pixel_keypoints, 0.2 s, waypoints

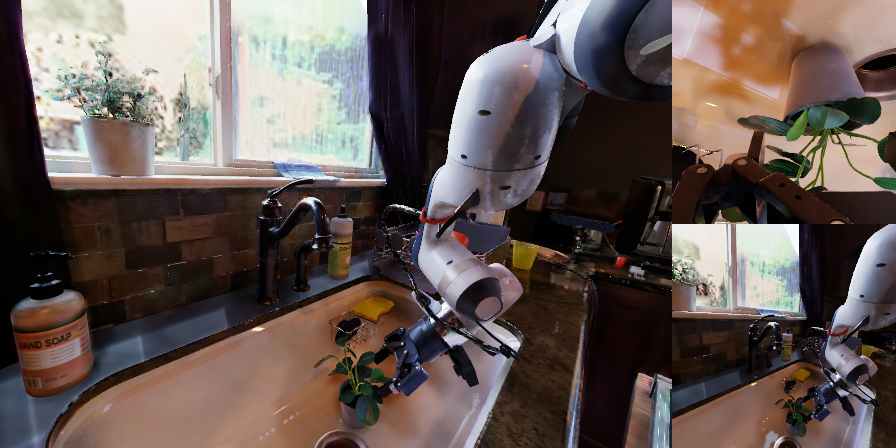R 88 331 587, -75 65 14, 0 22 -98, 88. Camera 315, 6 -98 -21

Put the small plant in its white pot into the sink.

R591635461541662466551718446
